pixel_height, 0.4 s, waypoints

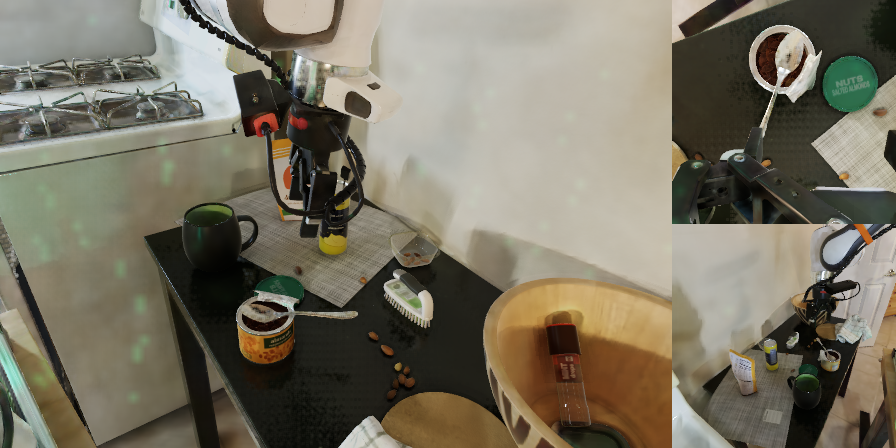R -34 315 516, -16 99 1, -24 -4 97, 88. Camera 524, 2 53 85, 100 -4 0

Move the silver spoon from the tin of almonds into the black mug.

R355292116494536521500
